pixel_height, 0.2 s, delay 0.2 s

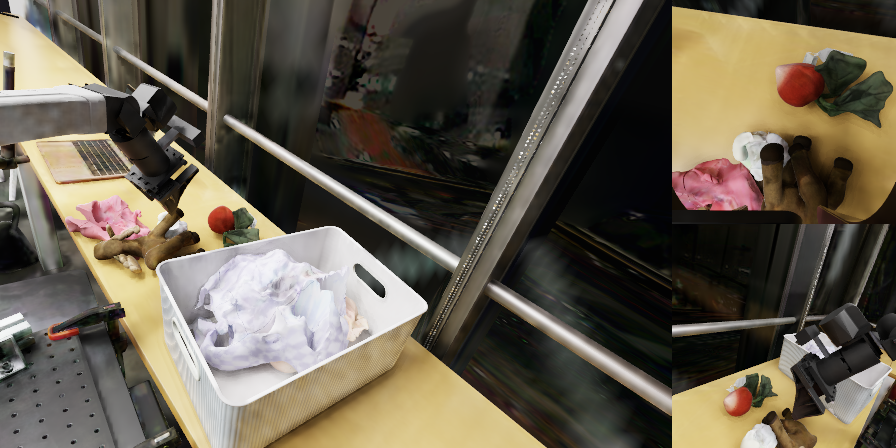R -288 418 678, 22 80 56, 86 11 -50, 61. Camera 560, 11 49 87, 97 -22 0

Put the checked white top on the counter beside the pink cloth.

R171166245527513491499
